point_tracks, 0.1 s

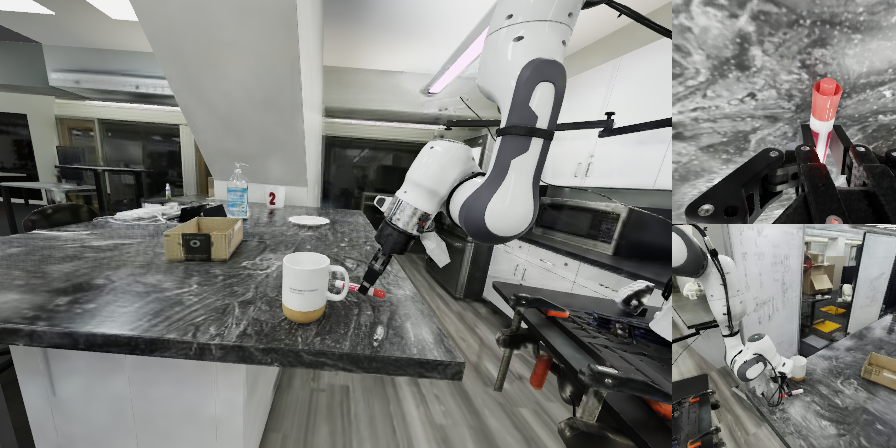R 68 145 519, -41 85 33, -38 17 -91, 16. Camera 273, 8 -98 -21
0: (390.6, 243.7, 0.480)
1: (367.4, 283.2, 0.536)
2: (363.4, 289.8, 0.503)

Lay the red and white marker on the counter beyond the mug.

0: (378.4, 221.1, 0.495)
1: (354.9, 263.2, 0.540)
2: (353.1, 266.2, 0.521)
